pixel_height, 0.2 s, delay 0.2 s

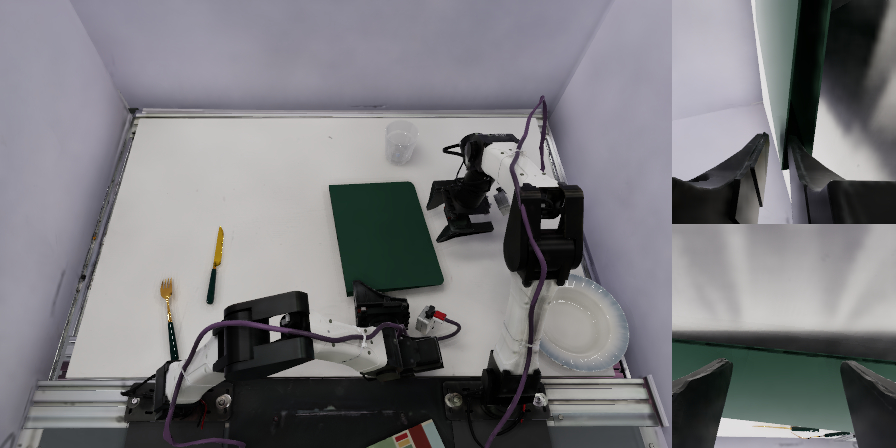R 236 908 551, -13 99 -4, 15 -2 -99, 81. L 53 897 379, -6 27 96, 1 96 -27, 13. Camera 953, 0 86 51, 100 0 0

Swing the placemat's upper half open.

R438222045500500500501 L361290052505497500487
